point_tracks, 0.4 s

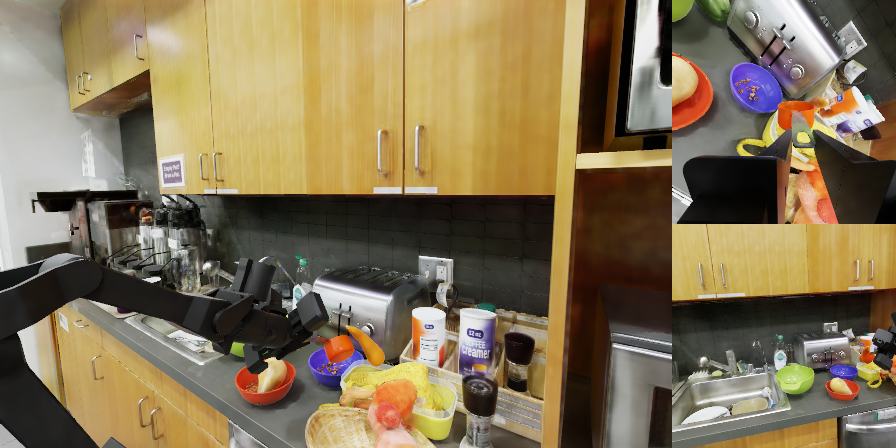R -55 229 646, 56 39 73, 74 -63 -24, 15. Camera 491, -2 -99 -12
0: (265.1, 329.7, 0.558)
1: (302.4, 343.6, 0.650)
2: (315.0, 334.0, 0.641)

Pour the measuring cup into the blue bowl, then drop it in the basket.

0: (242.0, 353.4, 0.479)
1: (298.2, 363.3, 0.561)
2: (305.5, 365.7, 0.547)
